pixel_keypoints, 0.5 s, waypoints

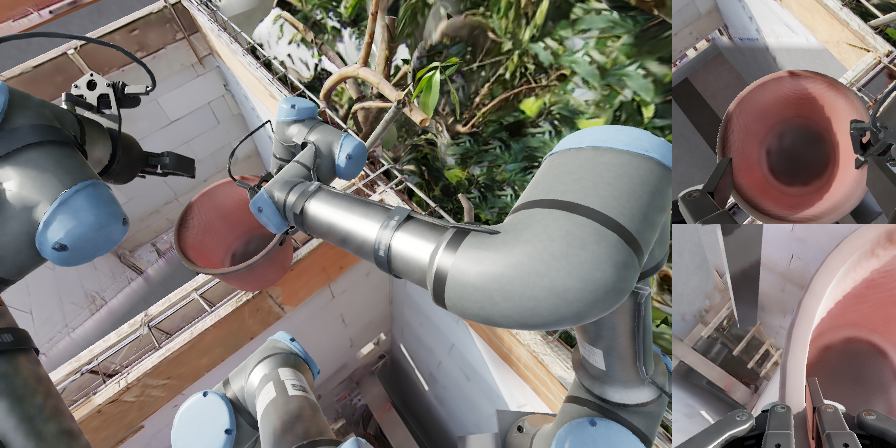R -133 34 815, -20 81 55, -92 -35 18, 11. L -292 -89 607, 13 3 99, 99 2 -13, 87. Camera 861, -13 -53 -84

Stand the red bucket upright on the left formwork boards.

R451459506449525507441521504
